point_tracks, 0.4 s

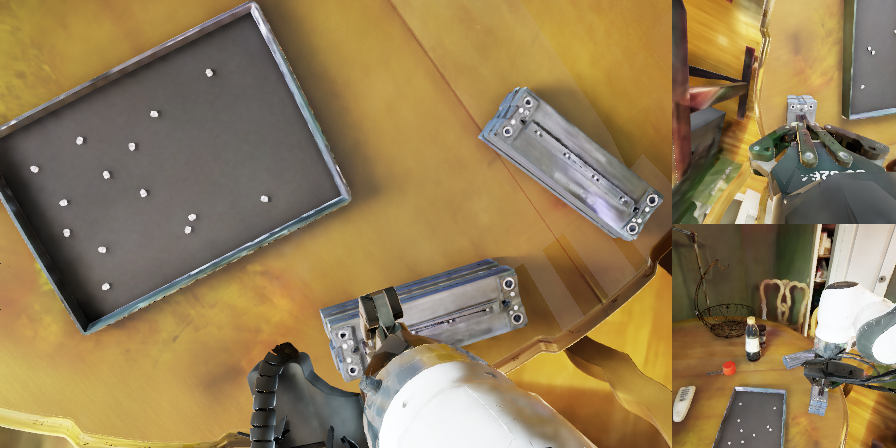R 35 104 627, -15 -6 99, -27 -96 -10, 5. Camera 681, 15 9 -98
0: (415.7, 390.6, 0.508)
1: (382.9, 364.6, 0.628)
2: (374.9, 336.2, 0.626)

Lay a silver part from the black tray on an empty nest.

0: (414.9, 395.6, 0.506)
1: (381.6, 361.7, 0.625)
2: (375.3, 338.9, 0.623)
